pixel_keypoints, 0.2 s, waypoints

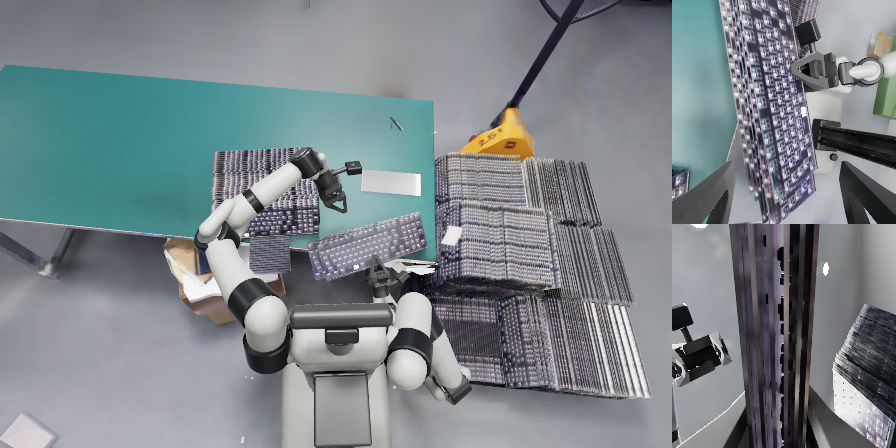R 128 114 1337, -21 -98 -6, -23 -1 97, 26. L 17 -60 1177, 47 63 62, 18 62 -77, 58. Camera 1299, 1 -49 -87

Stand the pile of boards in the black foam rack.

R537589498532542489530540470 L490423498510480493503457501
